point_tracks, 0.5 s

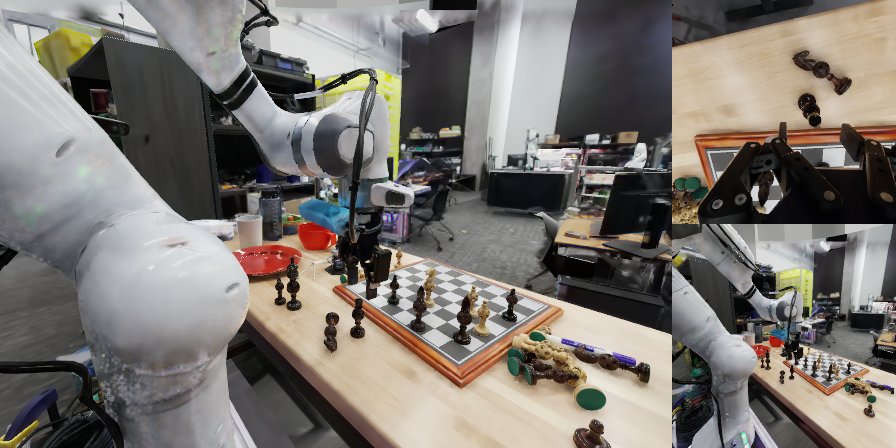R 49 123 545, 0 97 25, -48 -22 85, 58. Camera 361, -1 -97 -25
0: (362.3, 227.8, 0.515)
1: (373.1, 296.6, 0.512)
2: (350.6, 280.1, 0.578)

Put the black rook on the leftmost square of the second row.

0: (358.8, 240.5, 0.527)
1: (369.4, 307.8, 0.524)
2: (347.7, 290.4, 0.590)
